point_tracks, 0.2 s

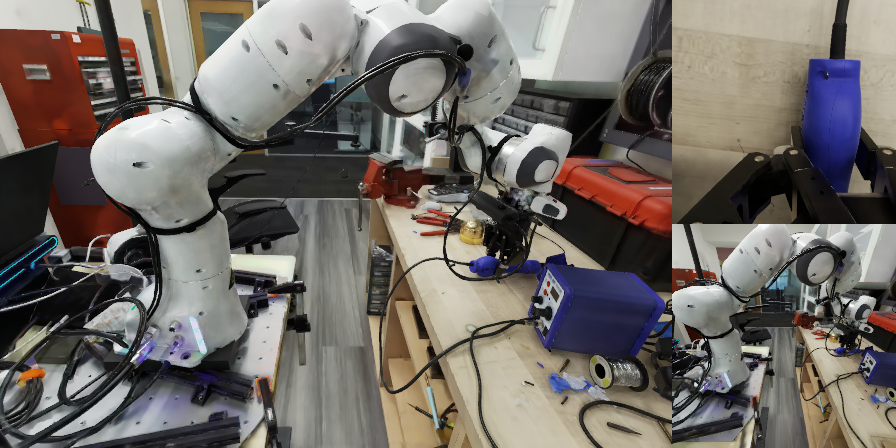R 398 108 822, -17 89 41, -16 -44 88, 39. Camera 480, 3 -89 -45
0: (512.2, 224.2, 0.772)
1: (500.4, 273.3, 0.796)
2: (486.7, 260.4, 0.848)

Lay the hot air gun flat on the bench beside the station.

0: (511.6, 224.8, 0.772)
1: (495.9, 270.2, 0.809)
2: (489.8, 264.4, 0.833)
